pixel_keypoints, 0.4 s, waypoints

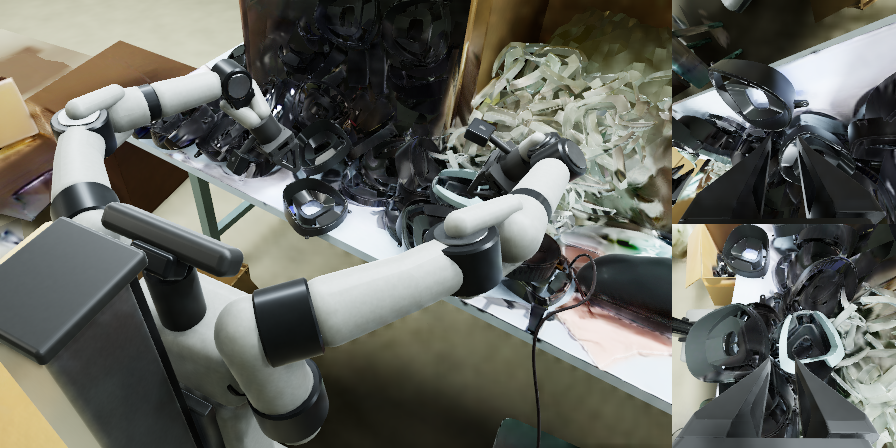R 269 -72 1066, -49 31 81, 52 -64 57, 30. L -96 -127 1202, 44 62 65, -51 -42 75, 31. Camera 843, 0 -71 -70

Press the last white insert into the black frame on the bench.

R688407502634457500646431503 L423356507446411508457424503
